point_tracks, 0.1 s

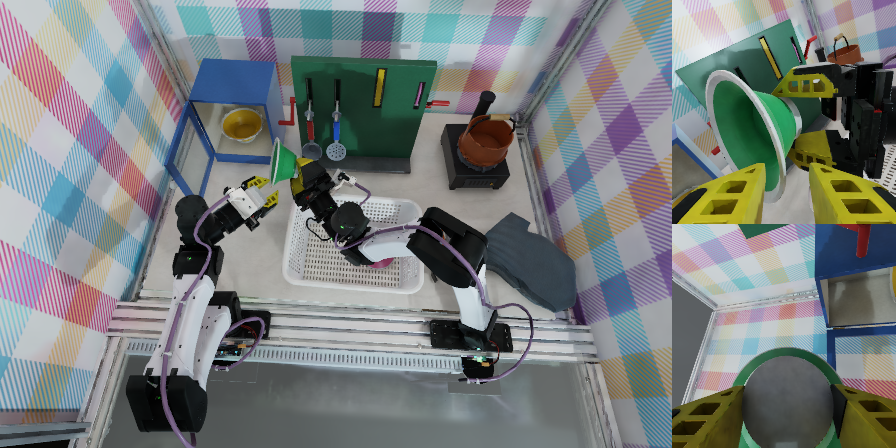R -90 -130 838, -56 -83 9, -33 32 89, 54. L -149 -79 804, 71 -59 37, 62 78 5, 27. Camera 944, 0 -46 -89
0: (326.0, 210.7, 0.827)
1: (301.4, 161.1, 0.805)
2: (294.1, 175.4, 0.871)
10: (225.6, 220.2, 0.760)
11: (276.5, 197.0, 0.806)
12: (263.2, 180.4, 0.803)

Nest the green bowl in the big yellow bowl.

0: (326.0, 210.7, 0.827)
1: (299.3, 165.3, 0.823)
2: (296.0, 171.6, 0.853)
10: (226.2, 221.0, 0.762)
11: (276.5, 196.7, 0.807)
12: (262.6, 180.2, 0.804)
